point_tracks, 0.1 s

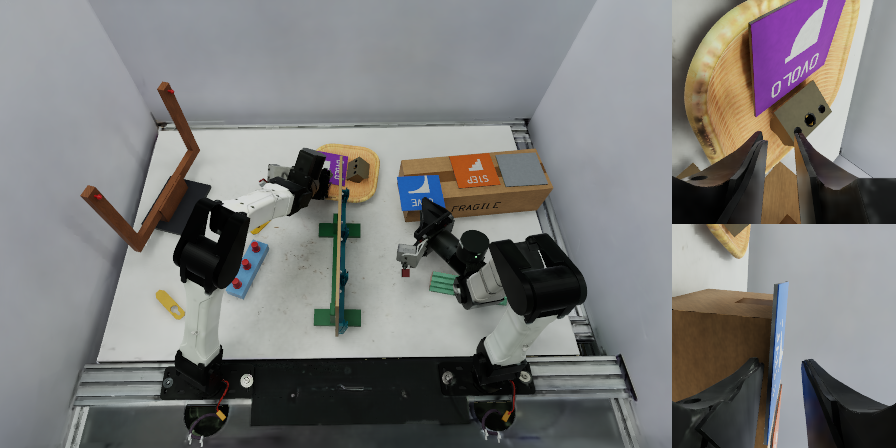R 215 -40 1000, -59 -63 50, -8 -57 -82, 26. L -26 -121 1106, 10 -28 96, 10 -95 -29, 21. Camera 959, -2 -51 -86
0: (460.1, 239.8, 0.940)
1: (422.8, 213.2, 1.018)
2: (424.6, 202.1, 0.981)
10: (320.4, 188.1, 0.991)
11: (327.3, 172.0, 1.100)
12: (325.8, 187.0, 1.112)

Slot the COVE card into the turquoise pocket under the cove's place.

0: (459.9, 240.9, 0.945)
1: (423.0, 214.6, 1.024)
2: (424.7, 203.6, 0.988)
10: (320.2, 187.4, 0.990)
11: (327.2, 171.2, 1.098)
12: (325.7, 186.4, 1.111)
